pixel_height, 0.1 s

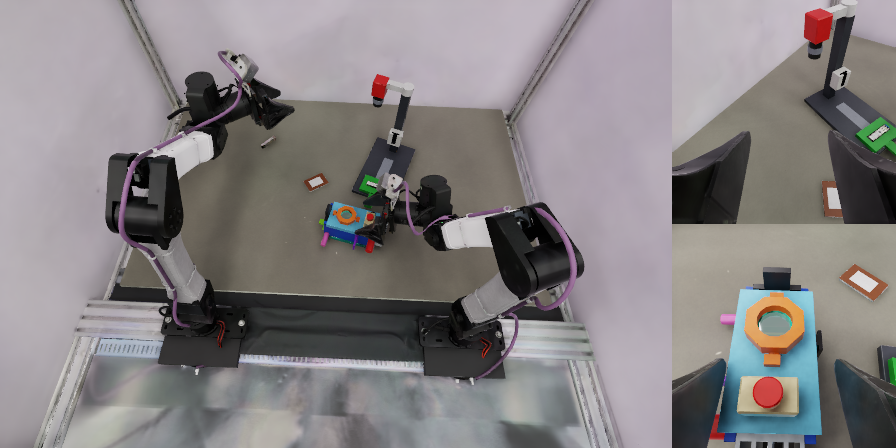R 83 777 458, -93 25 26, 27 -1 96, 88. L -123 604 685, 84 0 54, 54 -1 -84, 65. Camera 869, 1 87 49, 100 -2 0

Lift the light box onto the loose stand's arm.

R365220083497502499501 L282100266500500500499
